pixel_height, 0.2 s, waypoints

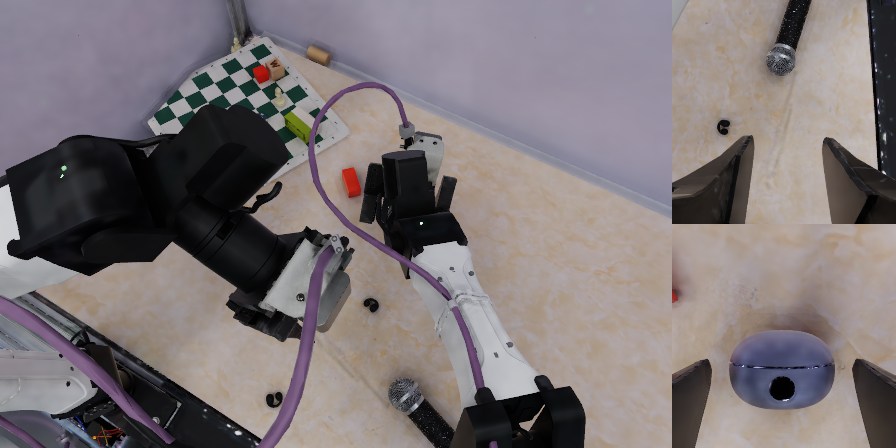R 122 692 330, 14 73 67, 98 0 -21, 87. L -15 446 89, 72 56 -42, -51 0 -86, 41. Camera 753, 1 92 40, 100 -1 0

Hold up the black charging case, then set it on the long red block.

R404206086499500500499 L320296277498504499541
